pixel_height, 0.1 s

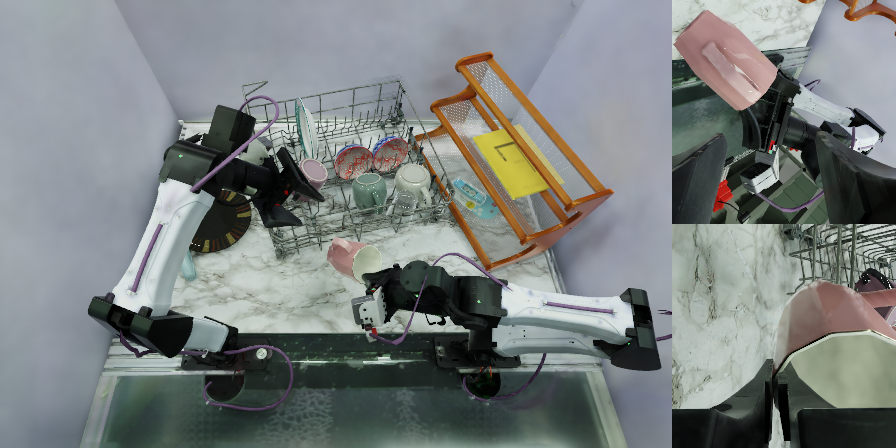R 71 756 288, -79 52 31, -21 -71 67, 6. L -52 602 377, 68 70 21, 61 -70 37, 66. Camera 948, 1 87 49, 100 -1 0

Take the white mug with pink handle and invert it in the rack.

R363268230526483514494 L309224364472494472501
